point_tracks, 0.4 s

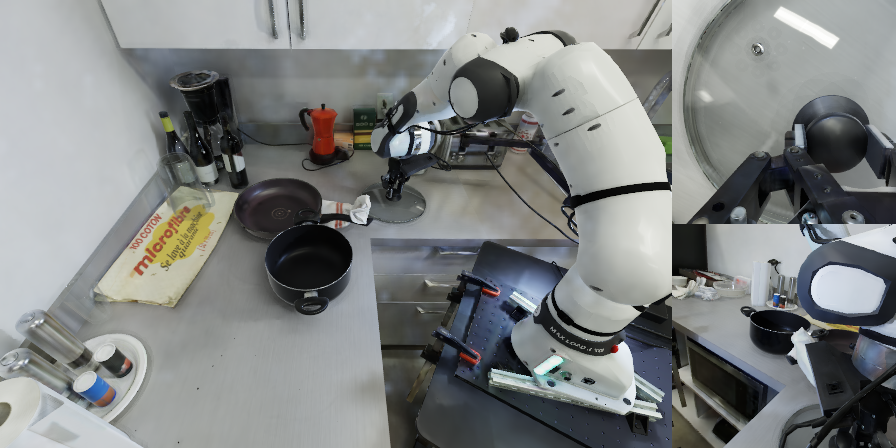R 217 -118 1173, 0 73 68, -83 38 -40, 46. Camera 760, 0 -73 -68
0: (398.5, 164.6, 1.092)
1: (400.9, 189.4, 1.187)
2: (387.4, 195.4, 1.160)

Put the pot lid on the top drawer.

0: (398.1, 165.1, 1.092)
1: (397.4, 191.3, 1.180)
2: (390.4, 194.4, 1.166)
